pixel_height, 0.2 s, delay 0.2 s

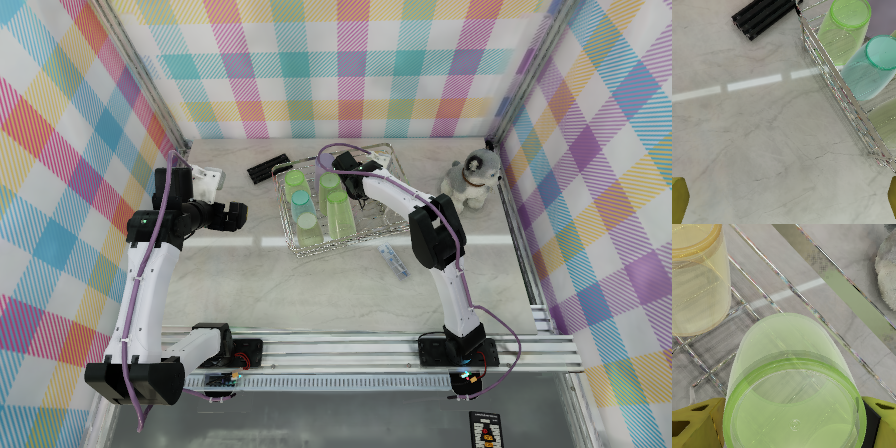R 137 854 629, 51 67 54, 85 -28 -45, 59. L -284 684 445, 13 75 64, 98 -1 -20, 92. Camera 960, -1 86 50, 100 1 0

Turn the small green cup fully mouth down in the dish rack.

R385187111496500506459 L221208276500500500501
